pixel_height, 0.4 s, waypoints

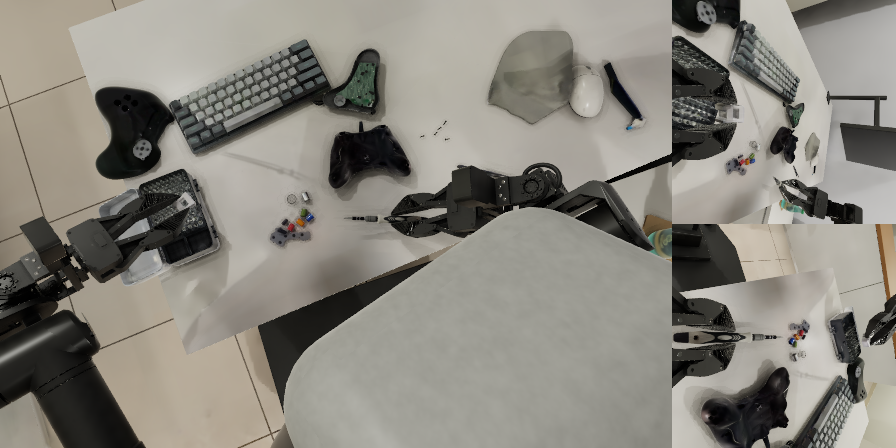R 109 787 138, -72 69 -1, 1 3 100, 14. L -261 727 148, 71 40 58, 64 -4 -77, 23. Camera 833, 0 99 16, 100 0 0

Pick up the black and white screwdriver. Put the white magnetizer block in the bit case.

R379200138493482550486 L235197211519522454477
